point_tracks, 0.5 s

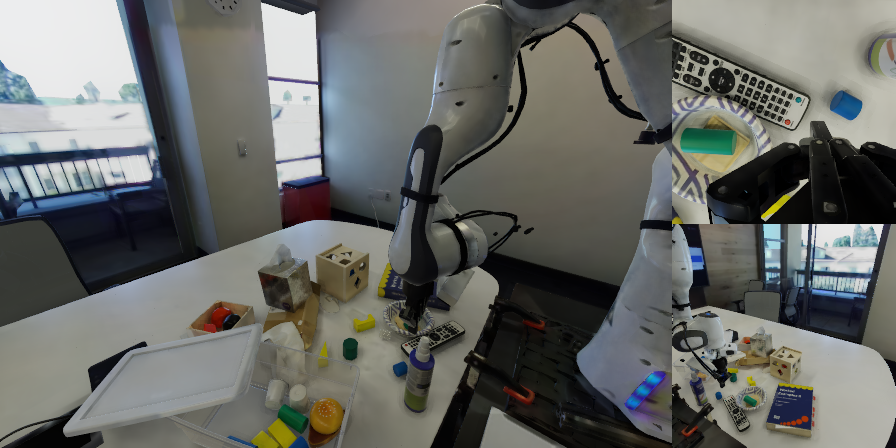R 193 261 673, 3 93 36, -62 30 -72, 0. Camera 603, -2 -93 -37
0: (416.9, 287.7, 0.629)
1: (414.8, 326.1, 0.680)
2: (411.4, 330.8, 0.665)

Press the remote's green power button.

0: (415.7, 290.3, 0.635)
1: (413.2, 328.1, 0.686)
2: (409.8, 332.7, 0.671)
